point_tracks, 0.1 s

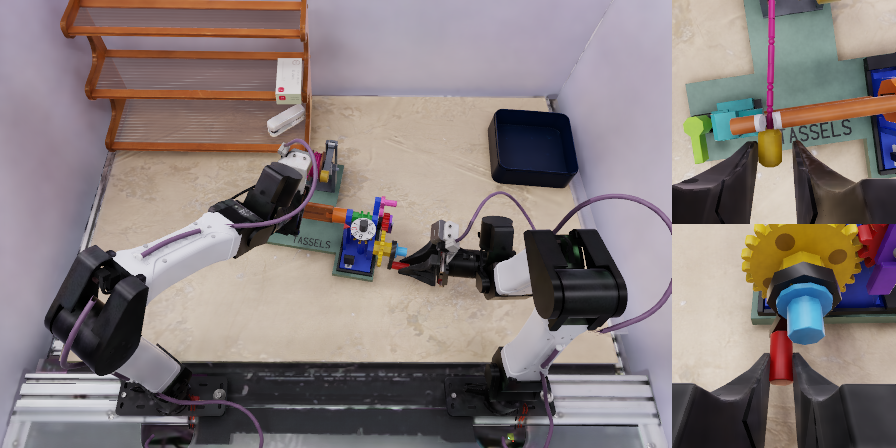R 142 87 1005, -97 -7 22, 18 -86 49, 15. L -93 -20 986, 21 -26 94, 95 29 -13, 26. Camera 966, 1 -48 -88
0: (463.9, 271.2, 0.978)
1: (403.5, 273.4, 0.997)
2: (405.4, 258.1, 1.014)
10: (270.7, 230.1, 0.873)
11: (301.1, 217.7, 0.983)
12: (279.8, 211.2, 0.989)

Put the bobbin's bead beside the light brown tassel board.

0: (463.9, 271.2, 0.978)
1: (403.9, 270.0, 1.000)
2: (405.0, 261.4, 1.010)
10: (268.4, 229.2, 0.861)
11: (299.6, 215.4, 0.971)
12: (277.7, 208.8, 0.977)
